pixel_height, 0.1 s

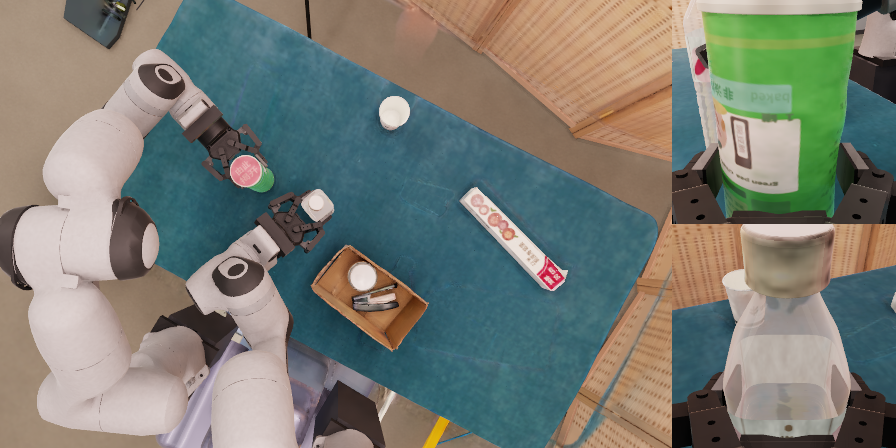R -42 1037 82, 70 42 58, 64 0 -77, 52. L -195 1070 160, 66 23 -72, -74 4 -67, 63. Camera 1196, 0 100 4, 100 0 0

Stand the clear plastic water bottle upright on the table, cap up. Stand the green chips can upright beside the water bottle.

R317206159500500500460 L250175135496500502460
